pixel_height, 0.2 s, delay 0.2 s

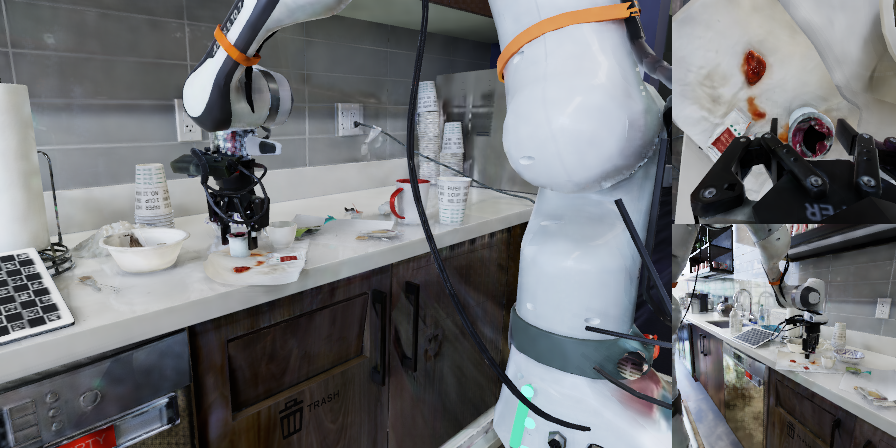R -189 241 871, 1 100 0, -85 0 53, 66. Camera 270, 0 23 97, 100 0 0

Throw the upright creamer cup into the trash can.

R240243031500500500501
